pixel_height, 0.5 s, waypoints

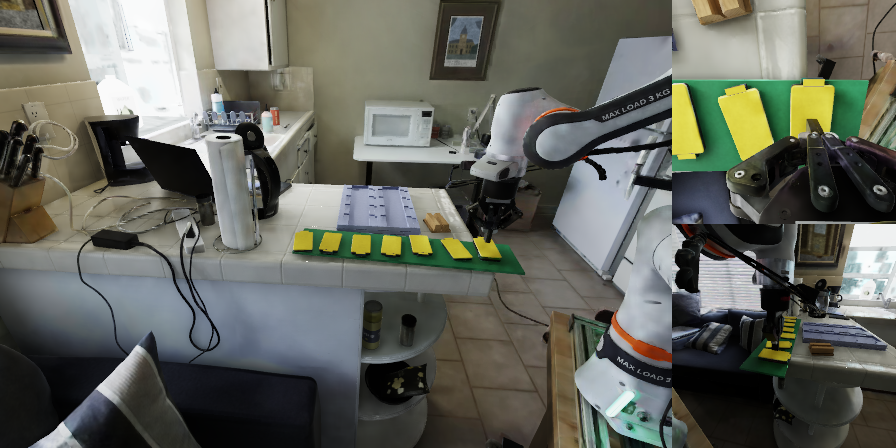R 385 403 730, 2 100 0, 99 -1 -16, 0. Camera 460, 0 45 89, 100 -1 0

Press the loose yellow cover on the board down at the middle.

R486245035501500501500
